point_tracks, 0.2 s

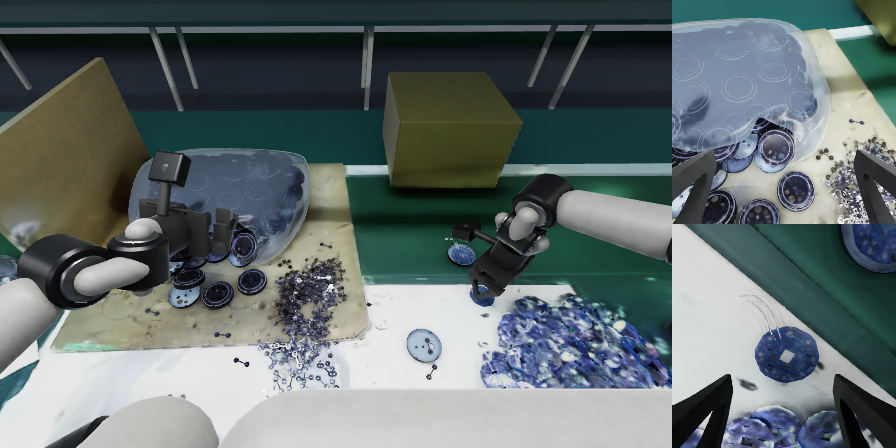R 310 124 678, -3 67 74, 76 -46 45, 64. L -212 -14 549, 18 -27 95, 98 14 -15, 89. Base. Camera 622, 0 -69 -72
0: (512.8, 248.3, 0.589)
1: (476.1, 296.1, 0.659)
2: (499.0, 273.7, 0.697)
10: (158.2, 237.8, 0.436)
11: (238.9, 220.4, 0.541)
12: (178.2, 211.2, 0.557)
base: (0.000, 0.000, 0.000)

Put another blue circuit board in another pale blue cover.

0: (511.9, 250.6, 0.593)
1: (475.2, 298.1, 0.662)
2: (498.3, 275.7, 0.700)
10: (158.3, 237.9, 0.436)
11: (239.1, 220.4, 0.541)
12: (178.4, 211.3, 0.558)
